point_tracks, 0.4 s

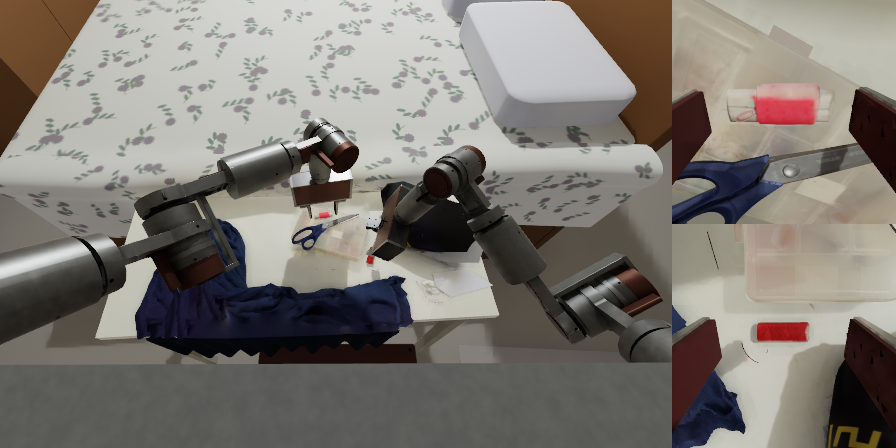R 100 45 824, -29 40 87, 29 -83 48, 63. L -37 -35 914, 0 51 86, 98 -15 9, 66. Base. Head 0 60. Camera 827, 0 -51 -86
0: (395.7, 222.3, 0.720)
1: (370.9, 255.4, 0.804)
2: (378.5, 227.9, 0.844)
10: (321.3, 185.9, 0.811)
11: (337.8, 209.3, 0.918)
12: (308.0, 213.9, 0.910)
base: (0.000, 0.000, 0.000)
head: (0.000, 1.049)

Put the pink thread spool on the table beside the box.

0: (395.6, 222.3, 0.720)
1: (370.9, 255.1, 0.804)
2: (378.4, 228.1, 0.843)
10: (321.4, 186.8, 0.814)
11: (337.9, 210.1, 0.921)
12: (308.2, 214.6, 0.913)
head: (0.000, 1.047)
